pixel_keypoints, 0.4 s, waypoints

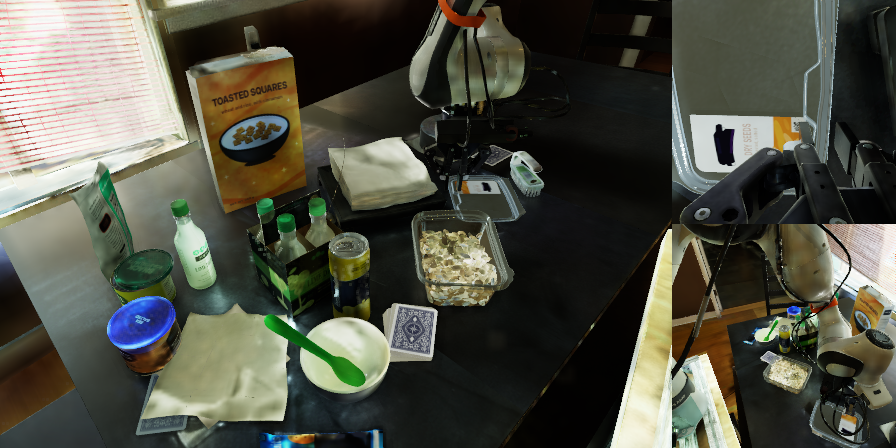R 247 -85 933, 5 80 60, -100 1 8, 23. Camera 533, -5 -80 -60

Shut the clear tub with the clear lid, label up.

R621365508619442508610442506
